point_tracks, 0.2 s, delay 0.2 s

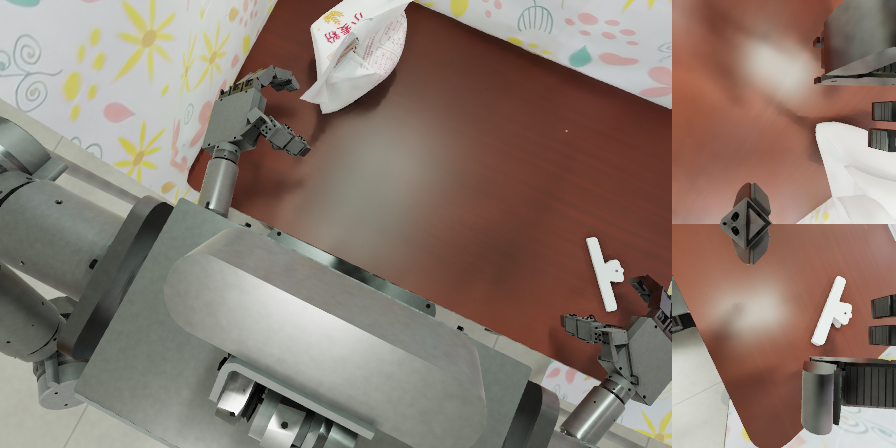R 491 170 836, -17 -20 96, -98 17 -14, 123, tips -60 -29 152, -104 -172 146, -78 -189 143, -6 -90 63. L -90 -187 864, 72 25 65, -25 -78 57, 124, tips -61 49 146, -93 188 127, -71 214 122, -11 105 33. Camera 932, 0 -17 -99
0: (658.4, 346.9, 0.721)
1: (636.9, 308.9, 0.846)
2: (567.3, 324.4, 0.826)
3: (-0.060, -0.029, 0.152)
4: (-0.104, -0.172, 0.146)
5: (-0.078, -0.189, 0.143)
6: (-0.006, -0.090, 0.063)
10: (233.8, 98.7, 0.786)
11: (281.7, 102.0, 0.905)
12: (296.0, 151.6, 0.823)
13: (-0.061, 0.049, 0.146)
14: (-0.093, 0.188, 0.127)
15: (-0.071, 0.214, 0.122)
16: (-0.011, 0.105, 0.033)

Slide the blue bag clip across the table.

0: (658.7, 348.5, 0.717)
1: (639.1, 314.5, 0.843)
2: (568.0, 326.1, 0.825)
3: (-0.061, -0.029, 0.152)
4: (-0.105, -0.172, 0.146)
10: (233.9, 98.8, 0.786)
11: (281.7, 102.0, 0.906)
12: (296.1, 151.7, 0.823)
13: (-0.061, 0.050, 0.146)
14: (-0.093, 0.189, 0.127)
15: (-0.070, 0.214, 0.122)
16: (-0.011, 0.105, 0.032)
